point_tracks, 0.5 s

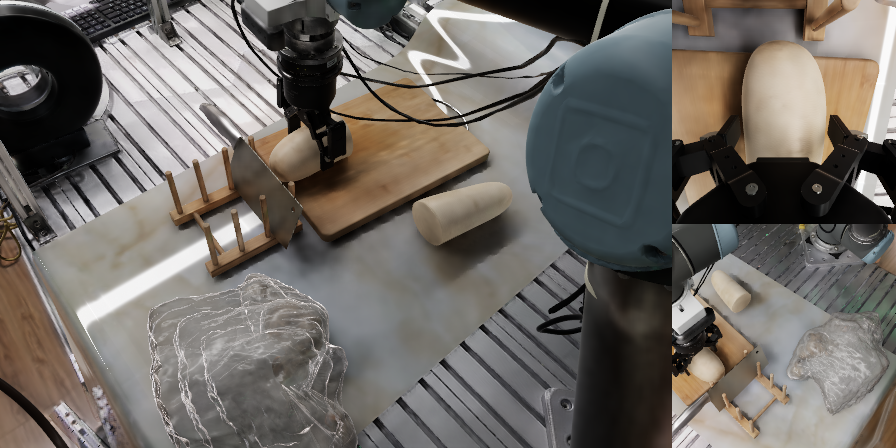R -40 -117 912, -3 61 79, -59 -65 48, 86. Camera 709, 3 -60 -80
0: (310.7, 90.8, 0.817)
1: (330.2, 170.5, 0.887)
2: (292.5, 131.3, 0.937)

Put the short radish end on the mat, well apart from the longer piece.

0: (310.6, 93.5, 0.822)
1: (323.3, 164.8, 0.901)
2: (299.9, 140.7, 0.933)
